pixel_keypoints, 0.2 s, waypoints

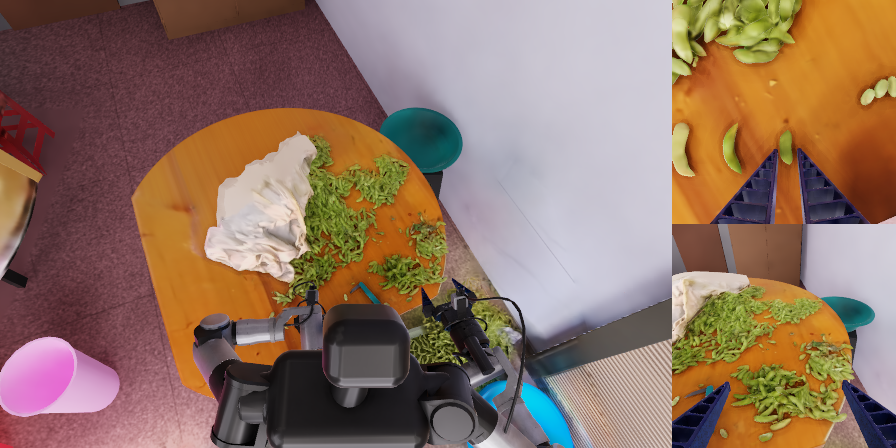R 324 194 1252, -29 -70 66, 96 -25 15, 103. L -78 347 1399, -2 16 99, 100 0 2, 20. Camera 1408, 2 -48 -88

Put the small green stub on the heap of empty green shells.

L477651501485645501470646501
